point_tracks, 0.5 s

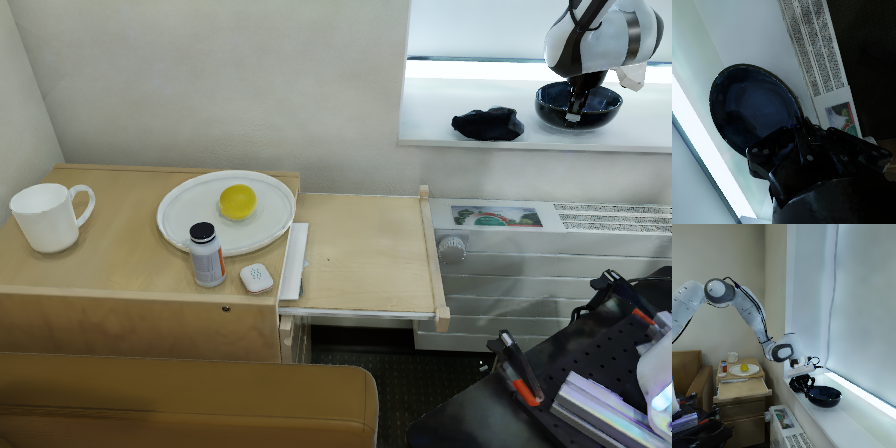R 526 -231 1156, 15 59 79, -43 76 -48, 8. Camera 829, 0 -77 -64
0: (585.0, 76.5, 1.061)
1: (573.8, 116.2, 1.163)
2: (571.1, 124.7, 1.149)

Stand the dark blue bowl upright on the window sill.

0: (582.4, 77.3, 1.076)
1: (570.0, 117.1, 1.177)
2: (568.0, 123.0, 1.168)
